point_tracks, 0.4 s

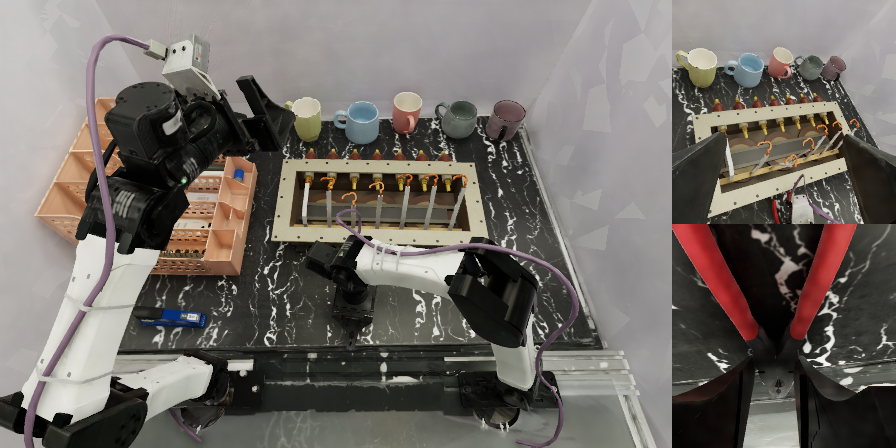R 39 221 831, 6 53 84, 98 11 -14, 31. L -112 -165 561, 42 -71 57, 85 9 -52, 91. Camera 847, -2 -51 -86
0: (351.8, 303.1, 0.729)
1: (341.9, 320.2, 0.834)
2: (364.4, 323.6, 0.827)
10: (214.7, 164.1, 0.493)
11: (291.0, 113.1, 0.533)
12: (236.3, 117.8, 0.590)

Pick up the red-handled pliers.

0: (362.2, 294.9, 0.713)
1: (353.6, 315.5, 0.814)
2: (366.7, 312.2, 0.818)
10: (214.6, 164.1, 0.493)
11: (291.0, 113.1, 0.532)
12: (236.3, 117.7, 0.590)
